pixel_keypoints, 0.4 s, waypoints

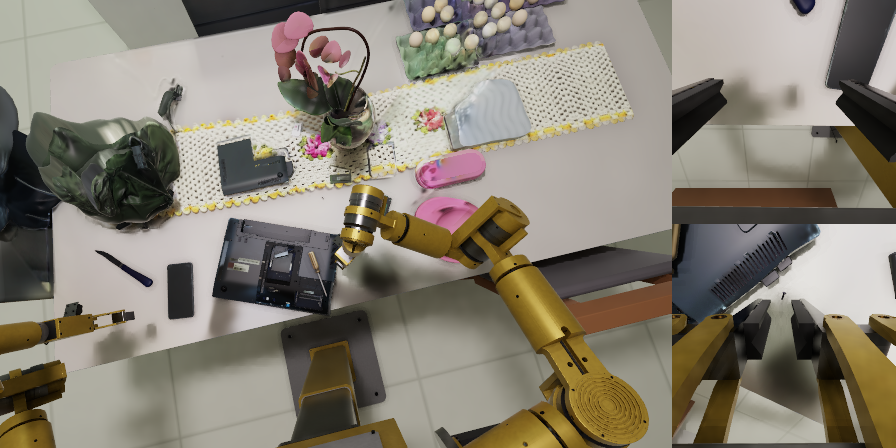R 38 94 1002, 0 19 98, 69 -71 14, 18. L -577 250 888, 2 17 99, 97 -24 2, 91. Camera 1052, 0 -19 -98

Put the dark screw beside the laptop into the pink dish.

R515543538509554534516544533 L244651499299635499258650499
